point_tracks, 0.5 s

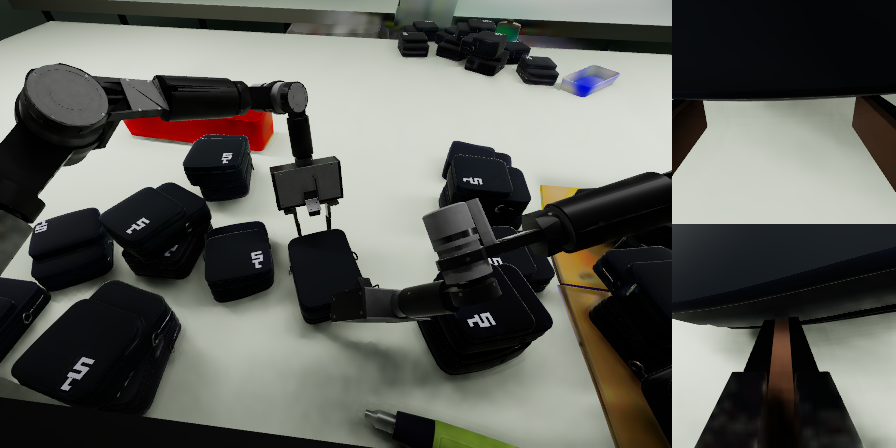R 6 171 611, -55 31 78, 83 17 53, 0. L -49 20 734, 10 87 47, -96 21 -19, 61. Base. Head 6 47. Camera 612, 0 -68 -73
0: (380.5, 307.1, 0.518)
1: (334.7, 313.6, 0.606)
2: (343.4, 313.8, 0.616)
10: (307.4, 183.9, 0.677)
11: (297.4, 236.5, 0.727)
12: (331.8, 229.0, 0.742)
base: (0.000, 0.000, 0.000)
head: (0.105, 0.820)

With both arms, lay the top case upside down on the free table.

0: (380.3, 305.9, 0.520)
1: (334.7, 312.2, 0.608)
2: (343.4, 312.4, 0.619)
10: (308.1, 185.1, 0.678)
11: (298.0, 237.7, 0.726)
12: (332.3, 230.3, 0.741)
base: (0.000, 0.000, 0.004)
